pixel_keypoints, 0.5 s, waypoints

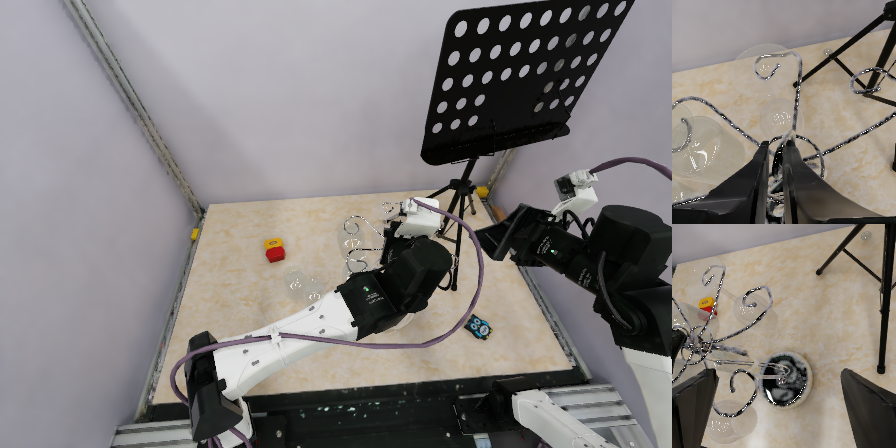R 304 21 550, -33 -47 82, 90 10 43, 86. L 129 23 603, 11 -67 74, 99 13 -4, 9. Camera 845, -2 -64 -77

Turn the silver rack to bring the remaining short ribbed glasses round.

R716574500 L570587498578519501546517499
